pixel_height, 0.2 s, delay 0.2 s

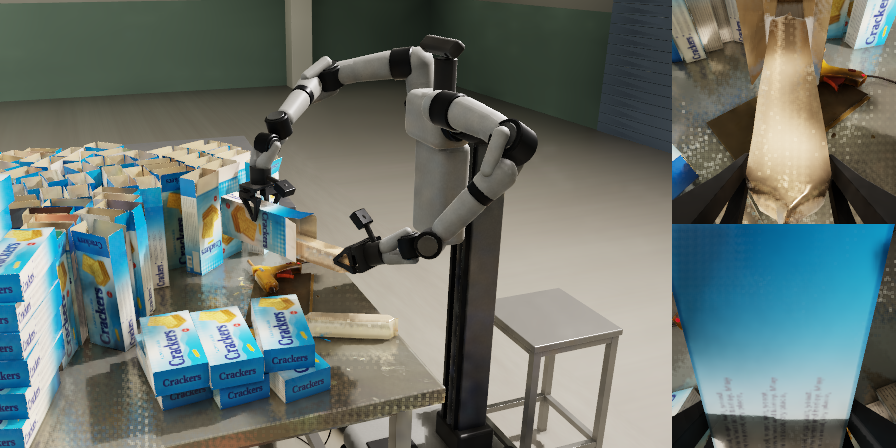R -198 634 1810, 0 100 0, -65 0 -76, 56. L 19 683 1626, -72 36 59, 64 1 77, 48. Camera 871, 0 34 94, 100 0 0

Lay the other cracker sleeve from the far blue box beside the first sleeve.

R263215237500498500494 L359262190502500501495
